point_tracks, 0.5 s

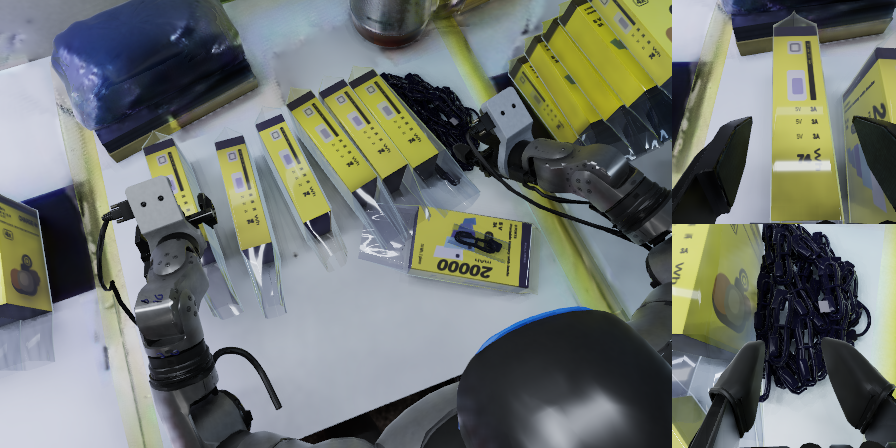R 202 -125 761, -49 -34 81, 81 -53 26, 39. L -220 -22 679, -29 -51 81, 93 -35 11, 69. Camera 762, 0 -31 -95
0: (530.1, 160.6, 0.664)
1: (453.2, 151.7, 0.753)
2: (481.4, 133.1, 0.769)
10: (178.6, 257.3, 0.582)
11: (206.4, 196.6, 0.684)
12: (143.9, 219.2, 0.674)

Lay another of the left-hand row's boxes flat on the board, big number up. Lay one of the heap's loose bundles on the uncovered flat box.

0: (528.0, 160.4, 0.665)
1: (450.9, 151.6, 0.753)
2: (479.1, 132.6, 0.769)
10: (178.7, 257.1, 0.582)
11: (206.1, 196.3, 0.683)
12: (144.0, 218.7, 0.673)
